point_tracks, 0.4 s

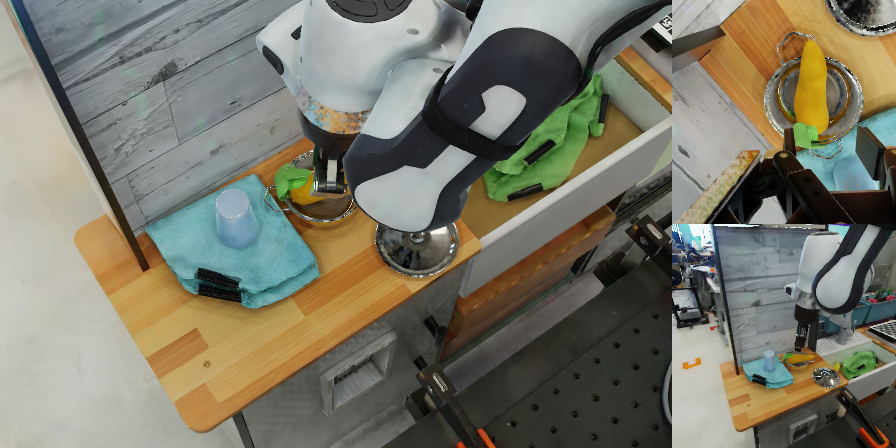R -12 -68 961, -11 31 94, -3 95 -32, 47. Camera 928, 0 -45 -89
0: (336.2, 114.8, 0.847)
1: (325.8, 134.1, 0.971)
2: (323.6, 190.1, 0.950)

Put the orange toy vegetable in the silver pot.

0: (353.7, 121.2, 0.779)
1: (342.1, 141.9, 0.903)
2: (339.6, 202.1, 0.882)
